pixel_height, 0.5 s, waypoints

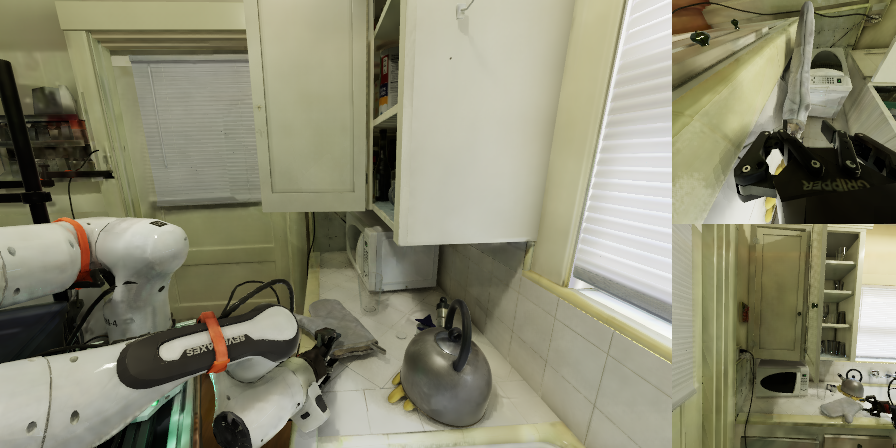R -10 484 606, 44 26 86, 12 -96 24, 64. Camera 546, 0 24 97, 100 2 0

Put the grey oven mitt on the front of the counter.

R322345111501498500525
